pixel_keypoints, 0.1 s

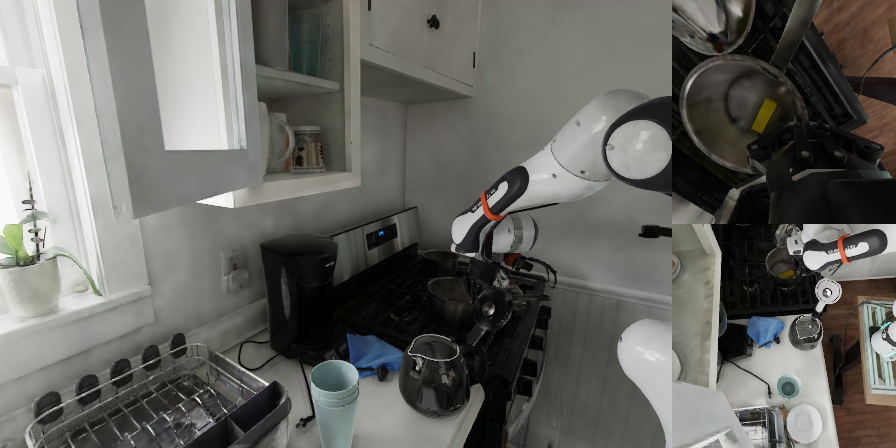R 398 248 929, -3 95 32, 21 32 -92, 6. Camera 566, -2 -97 -22

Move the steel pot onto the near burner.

R645576501634626512644639492
